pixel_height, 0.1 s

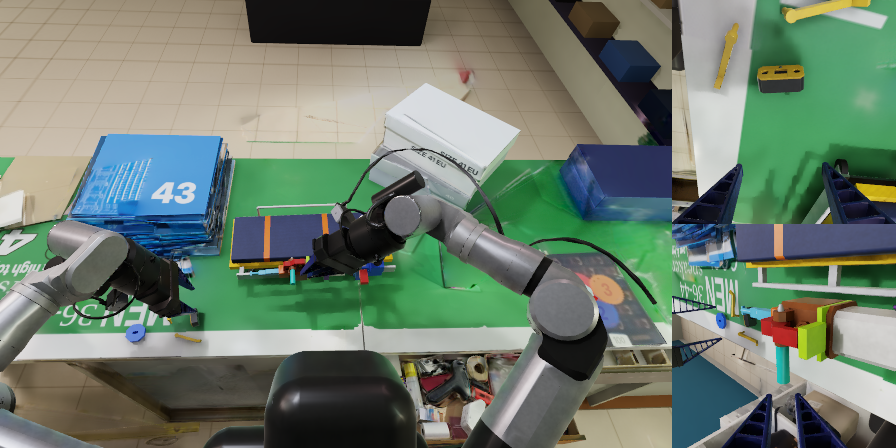R -32 735 406, -70 71 4, 71 70 8, 18. L -293 819 379, 29 95 9, -28 -1 96, 57. Camera 922, 3 81 59, 100 -4 0

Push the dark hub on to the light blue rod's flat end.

R307273187500500500499 L186309068497498507501
